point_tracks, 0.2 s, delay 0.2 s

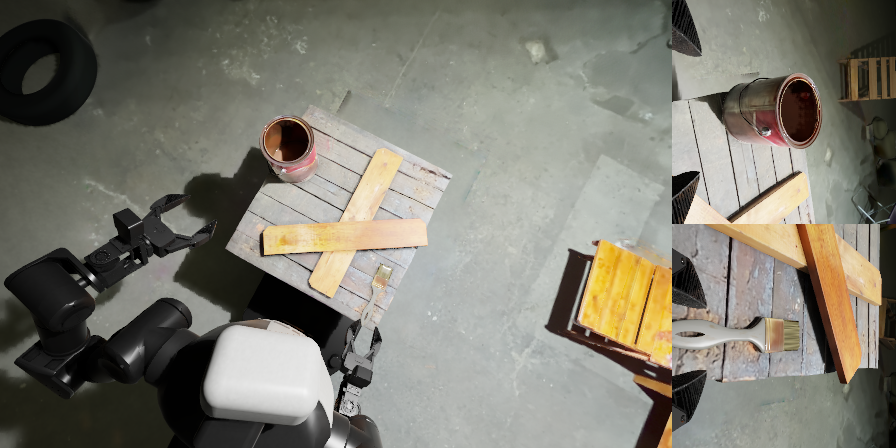R 102 331 962, 32 -65 69, 92 40 -5, 54. L -343 -45 771, 53 -54 65, 76 65 -8, 92. Camera 1060, 0 -14 -99
0: (357.3, 360.7, 0.879)
1: (356.8, 320.5, 0.964)
2: (377.6, 329.8, 0.960)
10: (164.0, 232.5, 0.693)
11: (221.2, 220.6, 0.767)
12: (190.1, 193.2, 0.775)

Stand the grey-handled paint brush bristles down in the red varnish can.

0: (356.8, 358.3, 0.888)
1: (356.2, 318.7, 0.972)
2: (376.6, 327.6, 0.968)
